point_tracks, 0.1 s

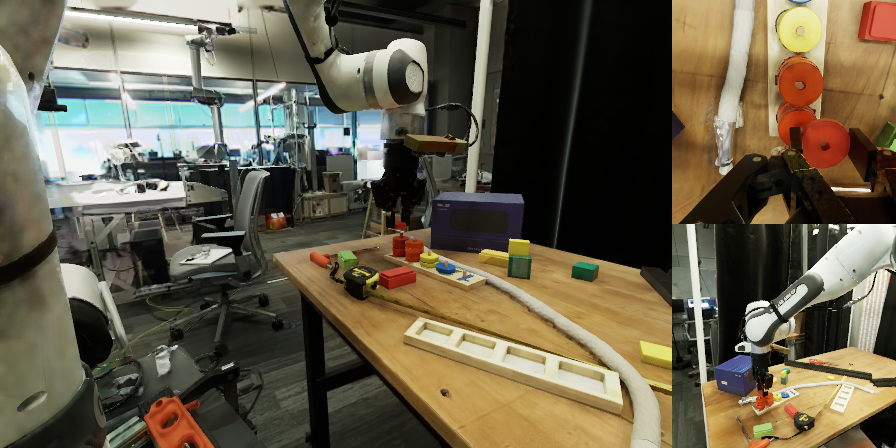R 132 -4 707, 0 98 21, -84 11 -54, 36. Camera 246, -3 -98 -22
0: (400.1, 164.9, 0.682)
1: (407.3, 220.5, 0.721)
2: (388.2, 223.4, 0.692)

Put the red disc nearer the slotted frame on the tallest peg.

0: (400.7, 170.2, 0.691)
1: (403.4, 225.5, 0.722)
2: (396.7, 226.9, 0.711)
